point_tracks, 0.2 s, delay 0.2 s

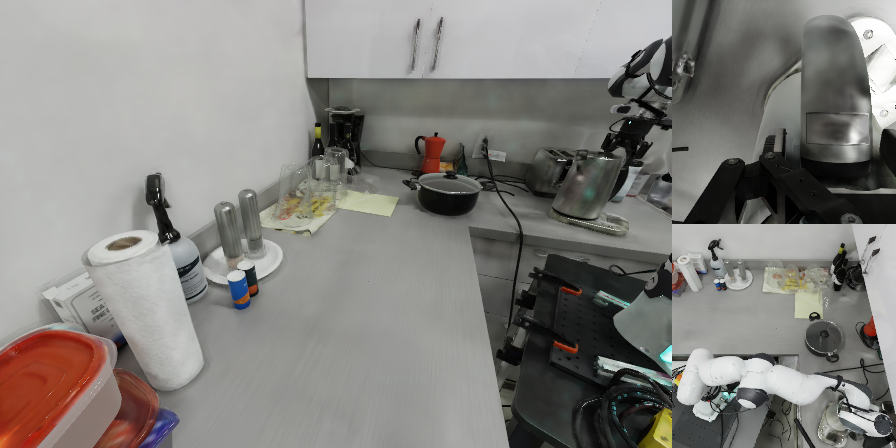R 1016 -218 1002, -8 85 51, 11 52 -85, 69. Camera 494, 1 -88 -48
0: (633.4, 131.1, 0.941)
1: (601.1, 160.8, 1.040)
2: (624.8, 169.0, 0.965)

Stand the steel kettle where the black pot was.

0: (632.2, 133.1, 0.946)
1: (607.9, 165.1, 1.020)
2: (616.2, 167.9, 0.995)
